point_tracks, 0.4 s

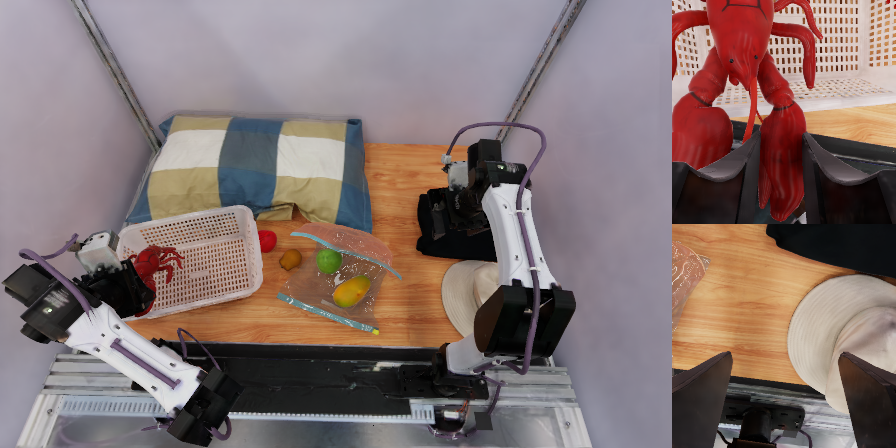R 272 17 843, -8 24 97, 99 -11 11, 81. L -391 143 730, 2 -17 98, 97 -25 -6, 28. Camera 919, 2 -54 -84
0: (475.6, 218.0, 0.727)
1: (431.5, 233.7, 0.838)
2: (472.6, 228.8, 0.849)
10: (104.6, 320.5, 0.612)
11: (154.2, 291.8, 0.729)
12: (132.1, 297.4, 0.732)

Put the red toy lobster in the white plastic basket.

0: (475.6, 218.0, 0.727)
1: (431.6, 233.8, 0.837)
2: (472.4, 228.9, 0.849)
10: (108.1, 324.1, 0.619)
11: (151.7, 294.5, 0.735)
12: (142.8, 296.8, 0.737)
